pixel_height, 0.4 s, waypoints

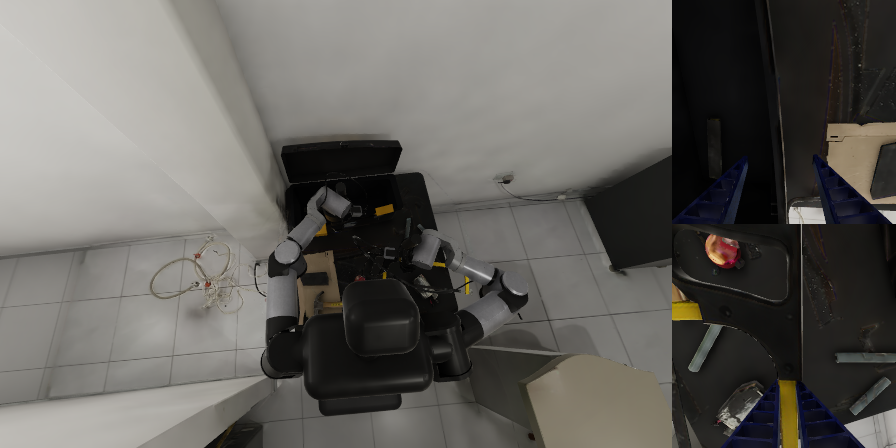R 256 1166 278, -16 98 10, 13 -8 99, 16. L -14 1186 454, 10 99 9, 12 7 -99, 58. Camera 1369, -2 94 35, 100 2 0

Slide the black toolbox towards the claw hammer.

R402259204500500500484 L338224172502500500501
